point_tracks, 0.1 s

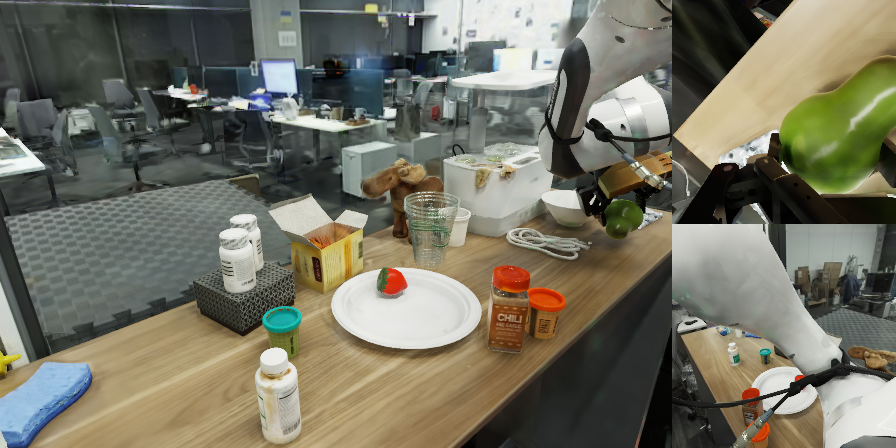R 564 -17 868, 44 70 56, -90 36 26, 63. Camera 376, -4 -93 -37
0: (616.1, 168.7, 0.801)
1: (644.0, 207.7, 0.857)
2: (599.0, 223.1, 0.879)

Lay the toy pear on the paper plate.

0: (610.2, 162.6, 0.772)
1: (626.9, 207.0, 0.836)
2: (603.0, 215.5, 0.846)
